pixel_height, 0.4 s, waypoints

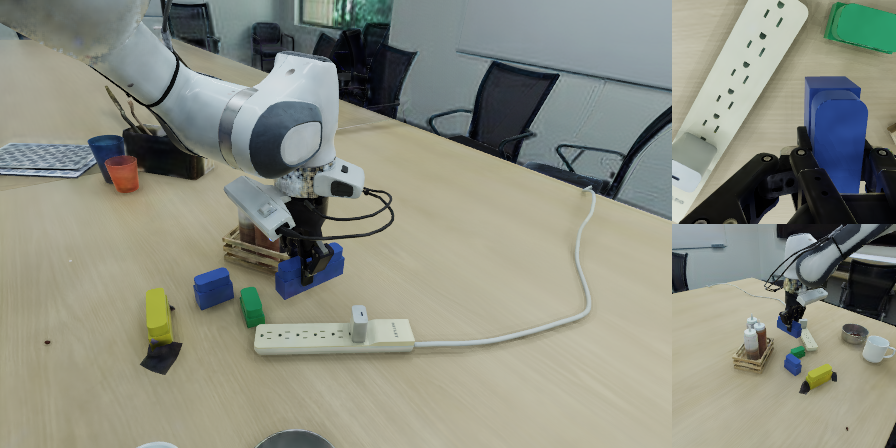R -34 411 498, -1 100 1, -60 -2 80, 32. Camera 502, 3 53 85, 100 -6 0

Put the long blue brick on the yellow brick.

R257263131498456499469
